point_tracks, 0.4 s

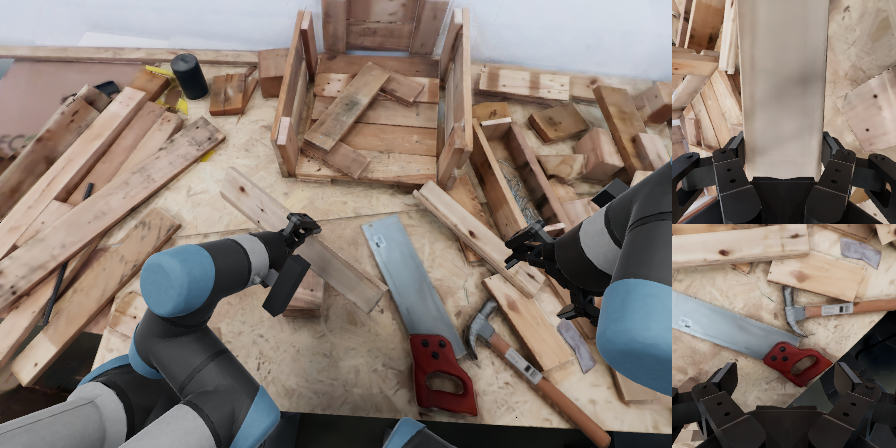R 288 90 518, -3 44 90, 64 70 -32, 85. L -56 37 662, 45 -10 89, -47 82 33, 60. Camera 817, 0 -43 -90
0: (592.9, 257.0, 0.411)
1: (508.0, 260.3, 0.535)
2: (568.1, 315.6, 0.502)
10: (264.3, 255.6, 0.555)
11: (295.9, 261.1, 0.675)
12: (315.3, 226.2, 0.649)

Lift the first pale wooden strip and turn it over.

0: (592.8, 257.0, 0.411)
1: (507.9, 260.4, 0.535)
2: (568.0, 315.7, 0.502)
10: (272.4, 261.6, 0.547)
11: (322.0, 247.2, 0.644)
12: (330.4, 231.8, 0.621)
